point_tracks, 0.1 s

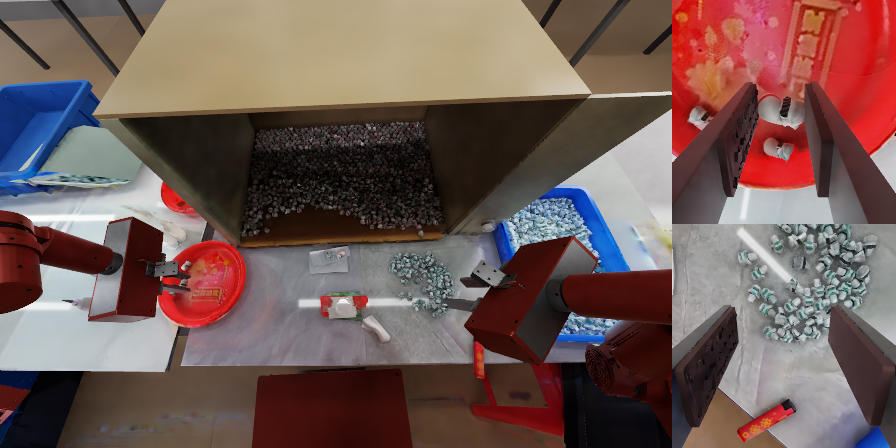R 226 125 432, -17 26 95, 71 -63 30, 46. L -340 132 527, 8 41 91, 21 88 -42, 23. Base. Camera 589, -2 -45 -89
0: (520.6, 294.0, 0.318)
1: (450.4, 306.2, 0.422)
2: (470.3, 280.1, 0.442)
10: (137.5, 271.0, 0.418)
11: (182.3, 293.2, 0.518)
12: (183.4, 274.1, 0.536)
base: (0.000, 0.000, 0.000)

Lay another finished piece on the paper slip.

0: (520.5, 294.0, 0.318)
1: (450.3, 306.4, 0.422)
2: (470.3, 280.0, 0.442)
10: (158.9, 268.9, 0.411)
11: (204.1, 283.8, 0.517)
12: (203.3, 275.0, 0.525)
